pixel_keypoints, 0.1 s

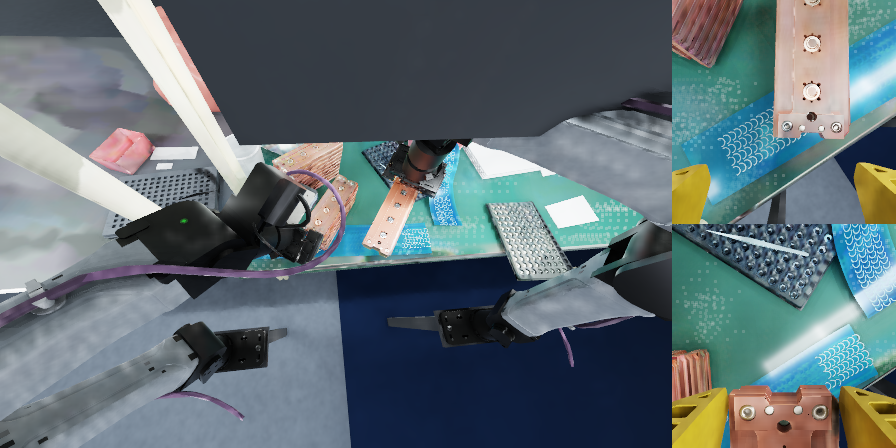R 169 -97 467, 15 13 98, 87 45 -19, 60. L -88 14 438, 18 -4 98, 89 44 -14, 81. Camera 557, 5 -43 -90

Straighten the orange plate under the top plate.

R586402499563430491580440509 L453477527495502518453470524
